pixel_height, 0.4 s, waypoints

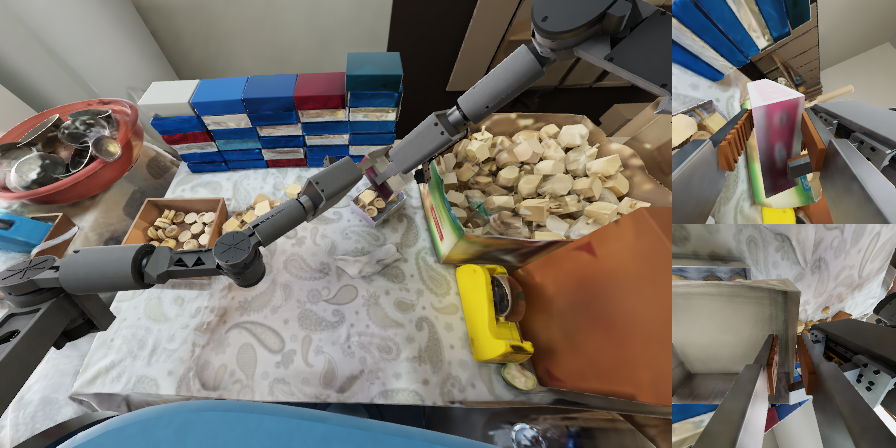R 77 353 309, -61 79 0, -57 -44 -69, 14. L 42 351 334, 73 14 67, 38 -90 -23, 36. Base. Head 7 60. Camera 541, -5 87 50, 100 5 0

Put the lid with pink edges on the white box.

R401167224500499497499 L366168189509502509497 B500500500
